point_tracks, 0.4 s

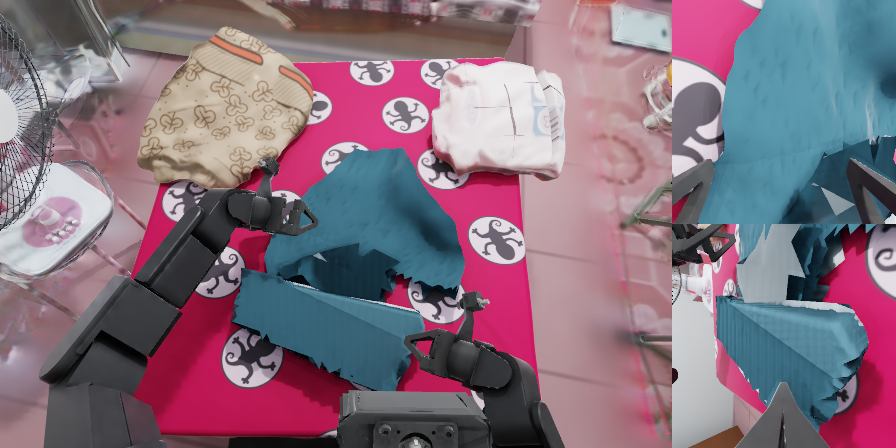R 125 197 731, -66 -9 74, 67 38 64, 0. L -82 -7 885, 65 16 74, 74 6 -67, 99. Camera 849, -1 -46 -89
0: (475.3, 364.8, 0.642)
1: (407.4, 340.3, 0.725)
2: (414.0, 342.8, 0.738)
10: (248.2, 210.0, 0.796)
11: (316.5, 222.5, 0.845)
12: (276.5, 219.1, 0.924)

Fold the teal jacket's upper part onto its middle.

0: (460.2, 340.9, 0.638)
1: (395.0, 323.1, 0.724)
2: (403.2, 322.3, 0.737)
10: (259.4, 197.0, 0.802)
11: (326.7, 205.1, 0.855)
12: (284.9, 201.7, 0.932)
